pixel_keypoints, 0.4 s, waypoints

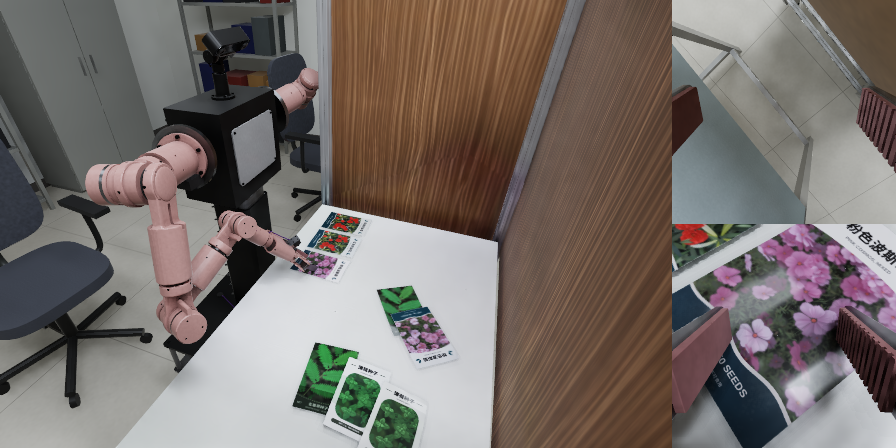R -86 126 1158, 59 40 70, 50 49 -71, 62. L 225 -411 1398, 28 86 43, -87 42 -27, 81. Camera 775, 0 -83 -56

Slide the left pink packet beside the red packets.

R451536500471546498481564505 L550300500
